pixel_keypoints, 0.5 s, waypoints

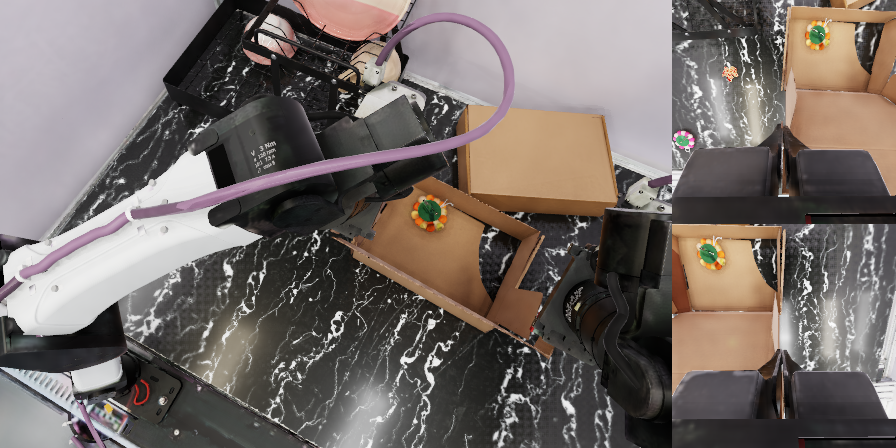R 245 99 480, 28 -10 96, 87 45 -21, 1. L 21 -21 524, 24 -15 96, 89 43 -16, 1. Camera 750, -1 -35 -94

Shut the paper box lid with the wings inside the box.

R756668526716607519730616522 L503480529532472523521463522
